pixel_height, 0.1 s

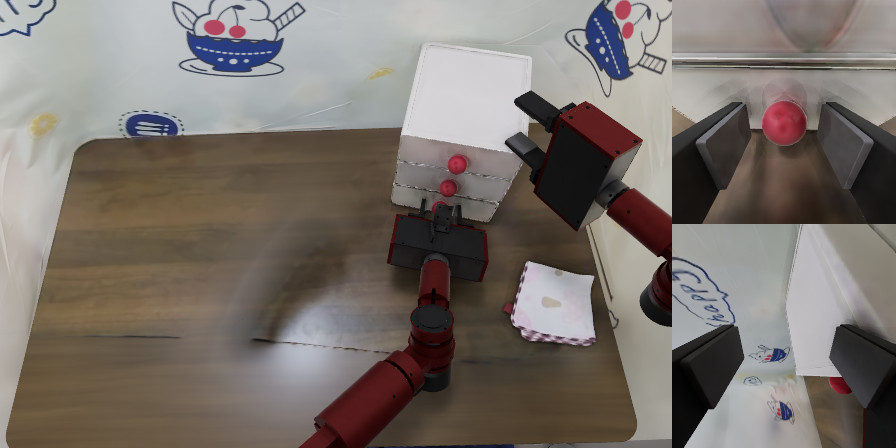R 241 561 413, -50 18 84, 9 98 -16, 66. L 159 784 388, 19 50 85, 97 0 -22, 50. Camera 831, -3 91 42, 100 3 0

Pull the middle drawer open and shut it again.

R524123269500500500501 L440213063502500500505
